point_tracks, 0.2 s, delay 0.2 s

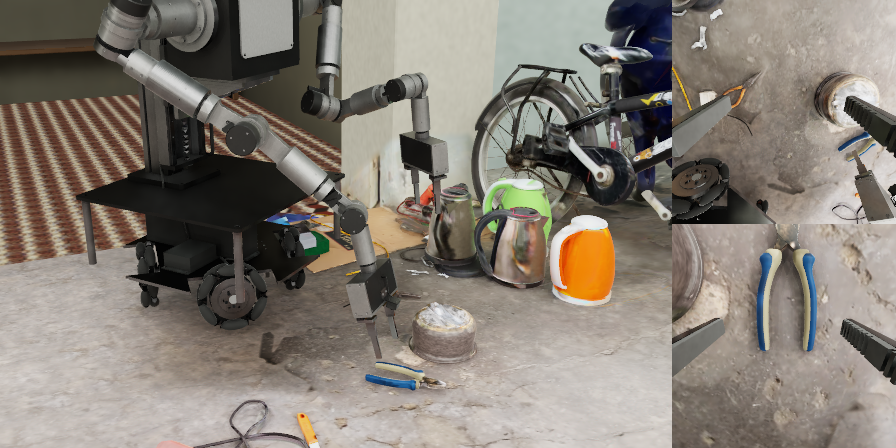R 113 265 1706, 23 95 22, -42 30 -86, 92. L 232 -52 1942, 11 93 34, 41 27 -87, 92. Base. Camera 919, 0 -94 -34
0: (374.4, 292.9, 1.680)
1: (395.3, 332.1, 1.754)
2: (377.0, 353.9, 1.659)
10: (423.9, 158.3, 1.900)
11: (438.9, 209.4, 1.893)
12: (416.2, 198.4, 1.990)
base: (0.000, 0.000, 0.000)

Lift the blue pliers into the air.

0: (374.2, 295.9, 1.683)
1: (395.0, 334.9, 1.757)
2: (376.7, 356.8, 1.662)
10: (422.9, 160.8, 1.899)
11: (437.5, 212.0, 1.893)
12: (414.0, 200.7, 1.989)
base: (0.000, 0.000, -0.001)
